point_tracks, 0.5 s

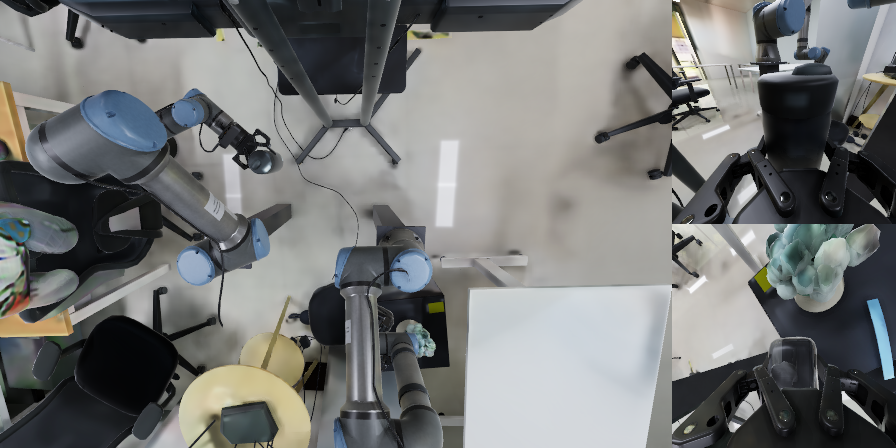R 210 431 1301, 41 -31 86, -37 80 46, 66. L -245 -219 1074, 72 61 34, -68 71 17, 81. Camera 1840, -7 19 -98
0: (376.0, 340.5, 1.198)
1: (388.5, 316.2, 1.282)
2: (379.7, 329.2, 1.321)
10: (240.3, 139.7, 1.033)
11: (259.0, 173.4, 1.083)
12: (277.0, 152.6, 1.066)

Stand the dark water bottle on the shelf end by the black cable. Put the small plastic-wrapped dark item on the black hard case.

0: (368.0, 339.4, 1.268)
1: (379.4, 320.8, 1.362)
2: (373.7, 326.9, 1.383)
10: (224.1, 108.0, 1.028)
11: (252.4, 134.6, 1.069)
12: (260.2, 119.3, 1.058)
